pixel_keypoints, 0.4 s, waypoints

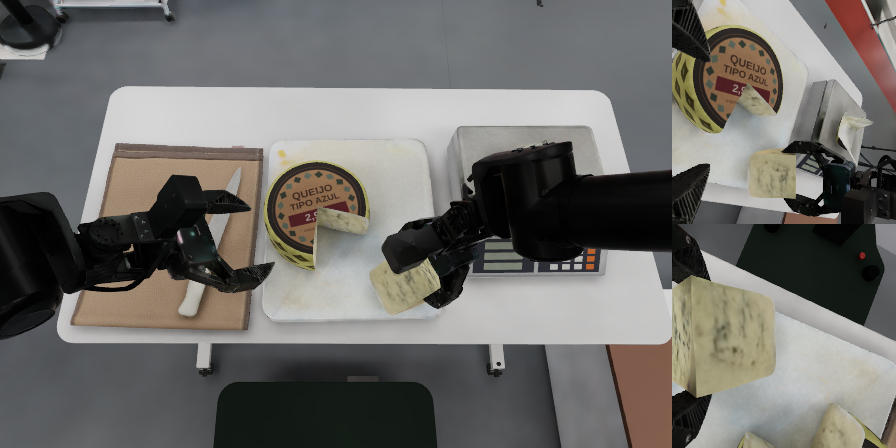R 138 97 801, -25 46 86, -39 -85 34, 86. L -105 18 692, 68 -6 73, 43 84 -33, 95. Camera 866, 1 -37 -93

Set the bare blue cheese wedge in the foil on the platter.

R629501388607589403580511404 L365528500
